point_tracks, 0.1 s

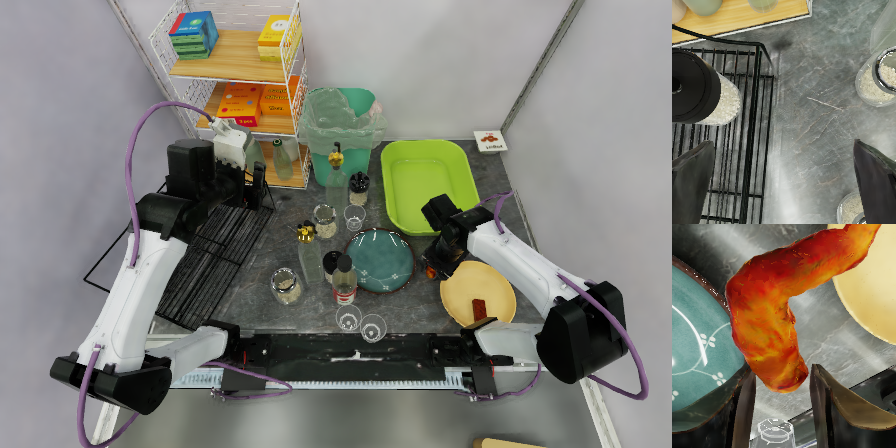R 251 123 812, 12 38 92, 71 61 -35, 31. L -203 -86 695, 22 -42 88, 95 28 -10, 82. Camera 859, -2 -50 -86
0: (440.1, 258.6, 0.702)
1: (423.7, 264.6, 0.821)
2: (439.8, 277.6, 0.803)
10: (215.4, 205.4, 0.589)
11: (266.7, 191.6, 0.689)
12: (224.6, 179.5, 0.700)

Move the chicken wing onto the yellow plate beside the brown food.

0: (457.7, 263.4, 0.697)
1: (445.5, 272.8, 0.810)
2: (451.3, 278.9, 0.802)
10: (215.5, 205.4, 0.589)
11: (266.9, 191.6, 0.689)
12: (224.4, 179.4, 0.700)
